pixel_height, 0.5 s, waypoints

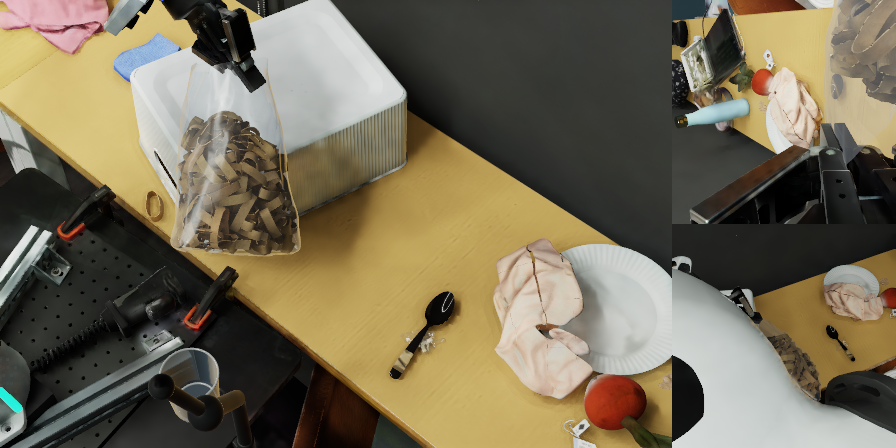R -111 933 879, 57 62 -54, -46 79 40, 5. Camera 1287, 0 82 57, 100 0 0

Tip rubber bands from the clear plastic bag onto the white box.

R259079293422504502495
